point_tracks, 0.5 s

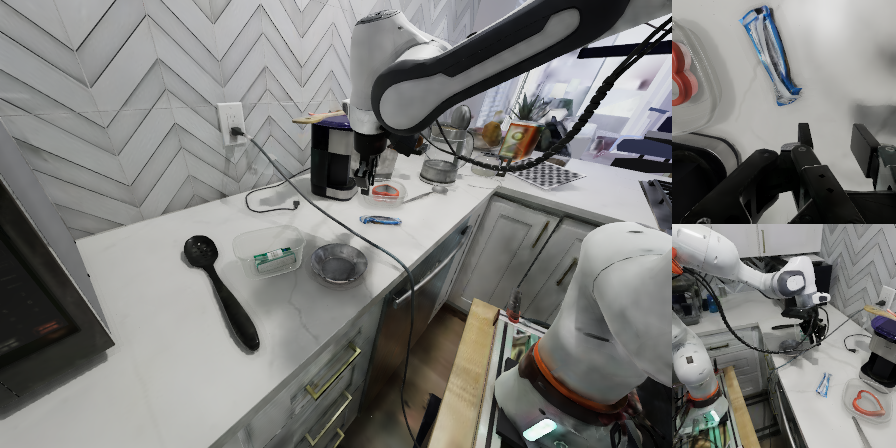R 82 -98 643, 5 65 76, -39 71 -58, 35. Camera 408, 6 -85 -53
0: (370.1, 144.8, 0.552)
1: (371.0, 179.7, 0.659)
2: (364.4, 192.8, 0.627)

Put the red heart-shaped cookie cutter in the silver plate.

0: (390.5, 141.1, 0.703)
1: (382.1, 174.4, 0.801)
2: (379.0, 182.3, 0.759)
